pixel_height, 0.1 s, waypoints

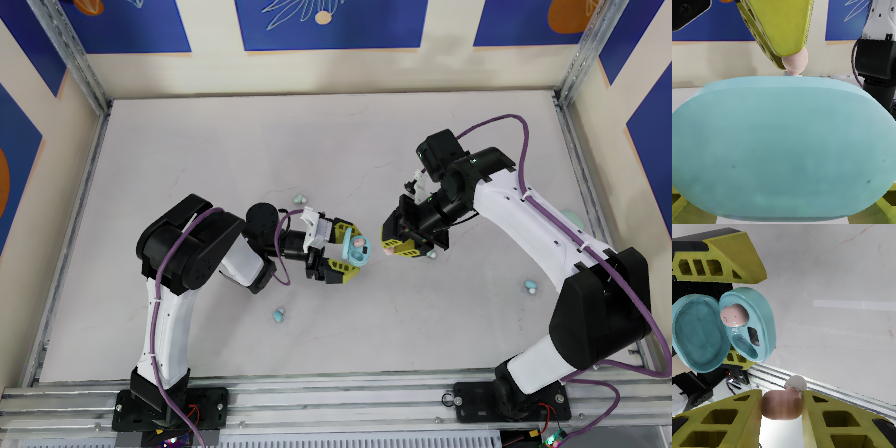R 87 794 419, -58 81 -9, 81 55 -20, 20. L 27 851 432, 99 0 -17, -17 -2 -99, 57. Camera 959, -1 86 51, 100 2 0

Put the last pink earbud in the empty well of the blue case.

R379245185488490517497 L357254107500499501490
